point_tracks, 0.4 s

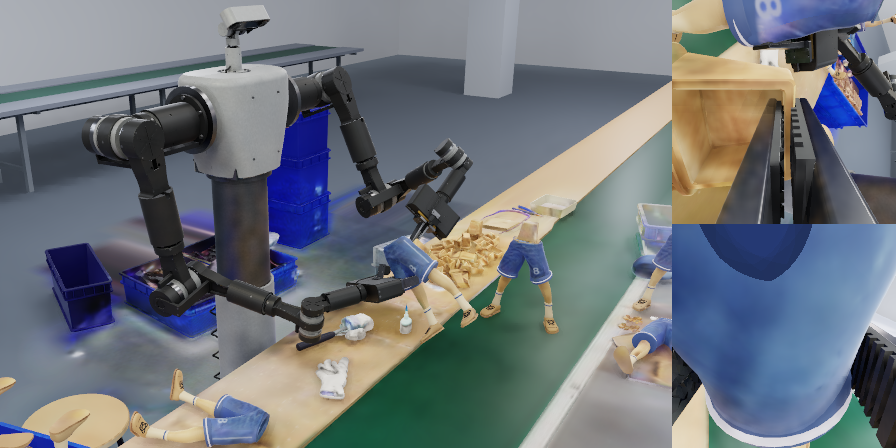R 183 145 1856, 85 -19 50, 51 -2 -86, 59. L 213 42 1956, -55 74 -39, -70 -66 -26, 3. Camera 1000, 0 -94 -34
0: (368.5, 290.7, 1.797)
1: (397.8, 279.1, 1.891)
2: (415.8, 280.6, 1.822)
10: (436.1, 207.4, 2.003)
11: (411.2, 236.7, 1.953)
12: (416.9, 242.3, 1.959)

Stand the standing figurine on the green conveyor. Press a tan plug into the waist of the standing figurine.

0: (368.5, 290.7, 1.797)
1: (402.3, 279.5, 1.873)
2: (411.1, 280.2, 1.840)
10: (418.0, 180.0, 1.923)
11: (384.6, 194.4, 1.860)
12: (388.7, 200.9, 1.858)
